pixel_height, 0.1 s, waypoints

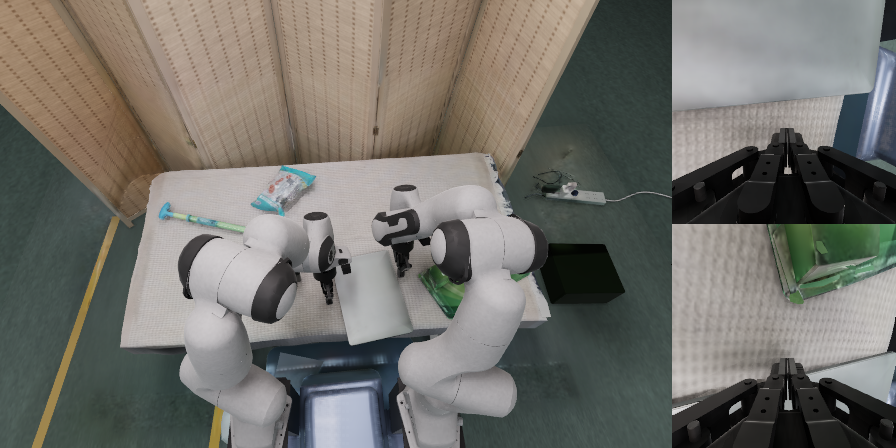R 200 1225 550, 4 90 -44, 22 -44 -87, 1. L -49 1209 448, 9 90 -42, 19 -43 -88, 1. Camera 1254, -2 85 52, 100 2 0

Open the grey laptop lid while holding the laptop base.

R396272022501501501499 L331299027501500502499
